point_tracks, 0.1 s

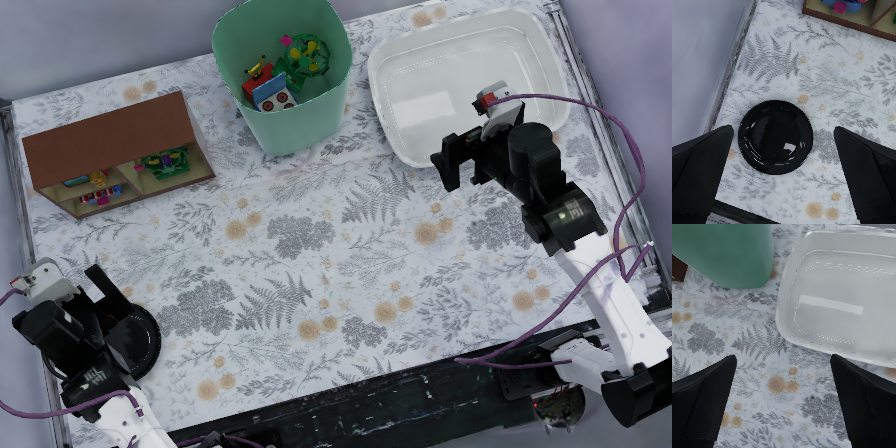R 198 -127 1167, -49 -57 66, 86 -45 25, 91. L -409 133 1178, -43 -44 79, 82 -56 13, 92. Camera 1387, 0 -23 -97
0: (509.1, 184.5, 1.088)
1: (431.6, 158.8, 1.153)
2: (488.5, 129.6, 1.181)
10: (94.1, 350.1, 1.083)
11: (111.6, 287.0, 1.185)
12: (51.5, 327.1, 1.171)

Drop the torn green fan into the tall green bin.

0: (534.8, 201.5, 1.086)
1: (457.1, 177.8, 1.159)
2: (514.8, 146.2, 1.181)
10: (94.2, 350.0, 1.084)
11: (111.6, 287.0, 1.185)
12: (51.5, 327.1, 1.171)
